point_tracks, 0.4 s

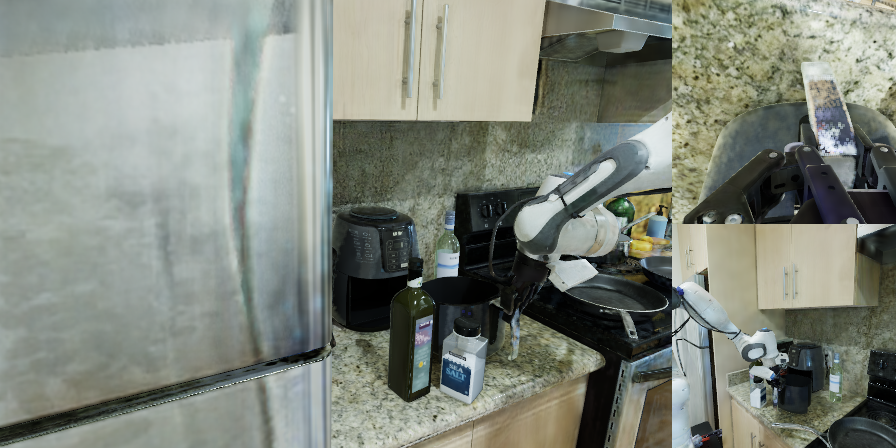R 413 215 935, -13 90 41, -82 13 -56, 30. Camera 575, 0 -97 -24
0: (528.4, 271.9, 0.887)
1: (517.4, 312.8, 0.949)
2: (505.5, 318.3, 0.921)

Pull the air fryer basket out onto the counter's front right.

0: (546.2, 269.9, 0.883)
1: (529.0, 311.8, 0.939)
2: (524.5, 314.2, 0.928)
